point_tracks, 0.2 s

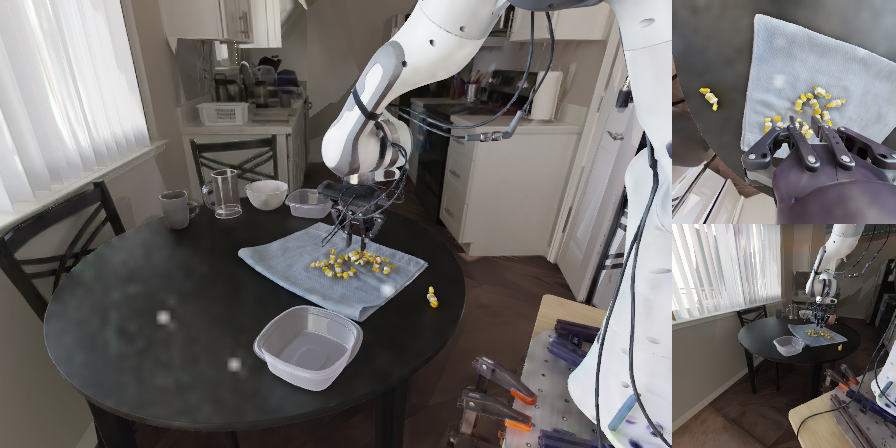R 50 50 906, -2 90 43, -90 -20 39, 35. Camera 509, 0 -91 -41
0: (358.2, 199.1, 0.855)
1: (366.4, 246.4, 0.896)
2: (346.2, 241.5, 0.917)

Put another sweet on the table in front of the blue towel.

0: (356.4, 201.4, 0.864)
1: (365.8, 248.5, 0.901)
2: (345.8, 243.9, 0.924)
